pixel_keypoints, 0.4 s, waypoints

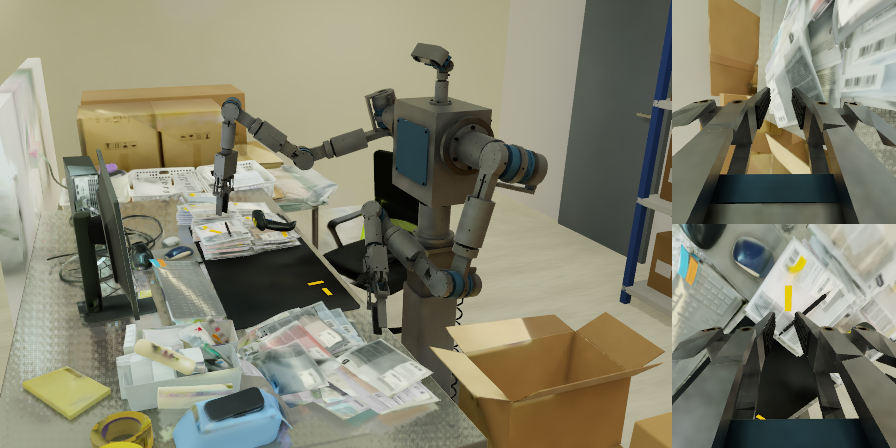R -403 -49 2228, -15 90 40, 41 -32 86, 26. L 109 253 1571, 3 82 -57, -27 56 78, 30. Camera 886, 0 -94 -34

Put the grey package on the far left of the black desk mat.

R389434501383484499391477503 L557602514558668505566648504
